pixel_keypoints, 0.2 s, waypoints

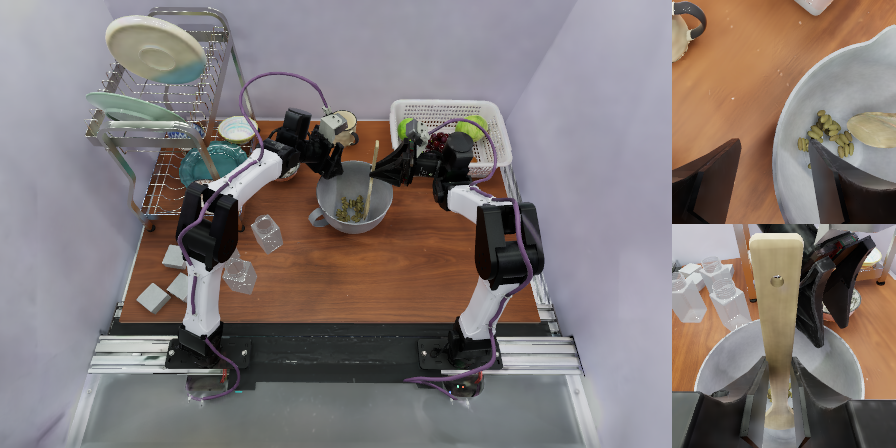R 98 -136 923, -99 -12 5, 13 -83 55, 17. L -6 -169 1034, 69 -11 72, 60 64 -48, 54. Camera 965, 1 -48 -88

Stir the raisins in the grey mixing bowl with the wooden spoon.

R587427500538423505539415495 L467413508507426507489402511
